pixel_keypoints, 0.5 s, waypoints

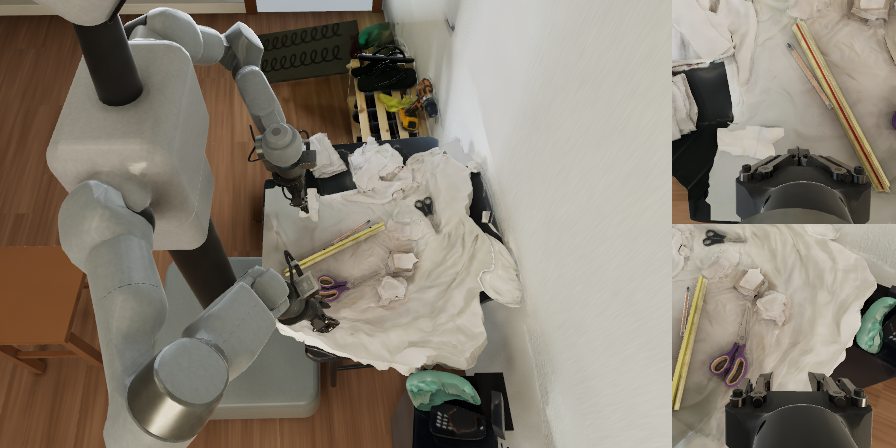R -8 212 1142, 41 27 87, 48 75 -46, 46. L -81 -34 1376, 19 51 84, 5 85 -53, 0. Camera 1239, 0 -53 -85

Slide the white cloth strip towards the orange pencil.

R473627499489616501505656498 L459443522469490513470468526
